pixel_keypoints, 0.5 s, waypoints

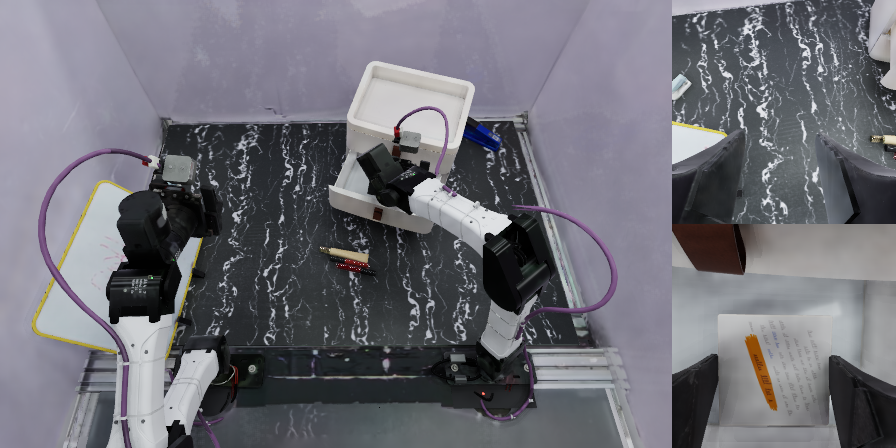R 155 -93 1013, 27 -33 90, 95 21 -21, 77. L -250 -44 780, 13 -66 74, 99 12 -7, 54. Camera 975, -1 -50 -87

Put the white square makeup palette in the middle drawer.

R558462523551429513583441518 L343532500389469500350463500
